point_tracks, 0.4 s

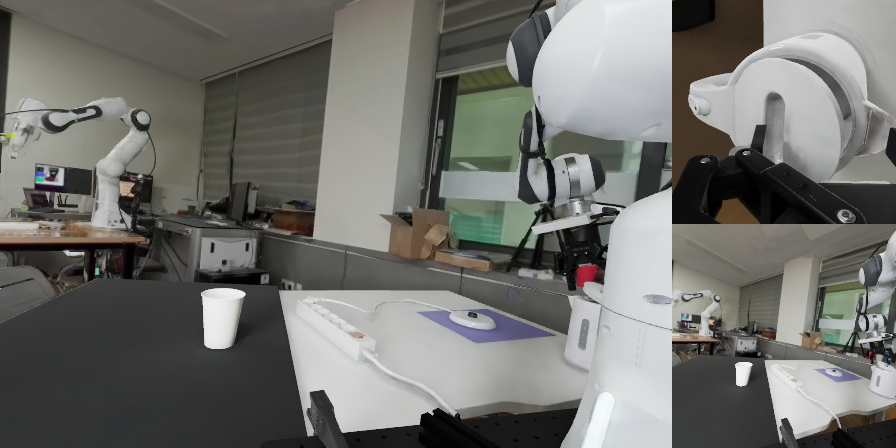R 627 163 814, 2 97 -24, -39 23 89, 87. Camera 311, 10 -99 -4
0: (582.0, 242.2, 0.842)
1: (616.9, 289.2, 0.766)
2: (569.5, 291.4, 0.862)

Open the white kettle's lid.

0: (582.9, 240.7, 0.839)
1: (618.4, 287.3, 0.761)
2: (570.8, 290.3, 0.857)
